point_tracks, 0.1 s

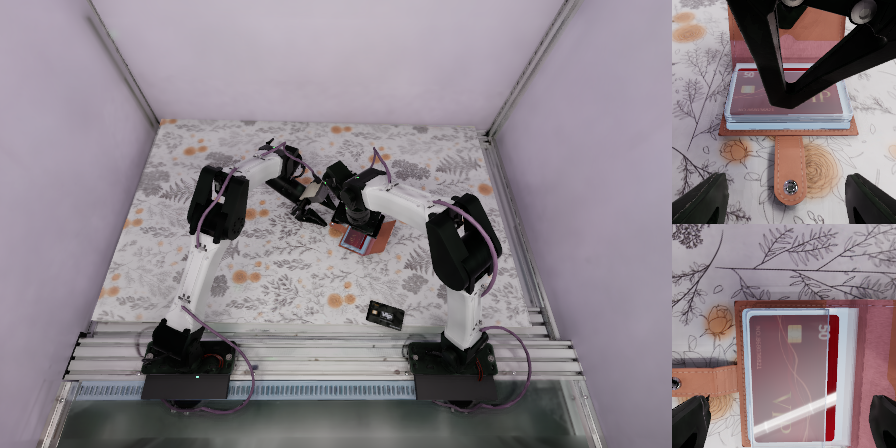R 61 2 909, 7 28 96, 91 37 -18, 77. L -23 -26 939, 79 56 23, -41 78 -48, 58. Camera 850, 4 -49 -87
0: (357.9, 210.5, 0.795)
1: (342.1, 218.2, 0.918)
2: (375.1, 231.4, 0.901)
10: (292.7, 189.8, 0.911)
11: (321.9, 225.5, 0.921)
12: (333.5, 204.3, 0.958)

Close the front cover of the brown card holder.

0: (357.9, 210.6, 0.795)
1: (342.1, 218.3, 0.918)
2: (375.2, 231.5, 0.900)
10: (292.7, 189.7, 0.911)
11: (321.9, 225.4, 0.921)
12: (333.5, 204.4, 0.958)
